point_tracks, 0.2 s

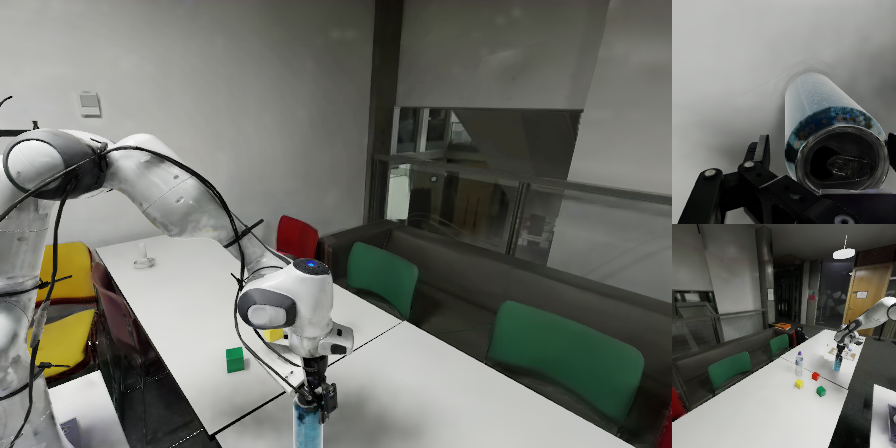R -57 402 756, -3 95 31, -67 -25 70, 88. Camera 751, 3 -95 -31
0: (310.4, 363.4, 0.719)
1: (325.9, 425.0, 0.719)
2: (295.2, 394.2, 0.794)

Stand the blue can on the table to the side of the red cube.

0: (308.7, 364.8, 0.718)
1: (324.5, 426.5, 0.718)
2: (293.6, 395.6, 0.792)
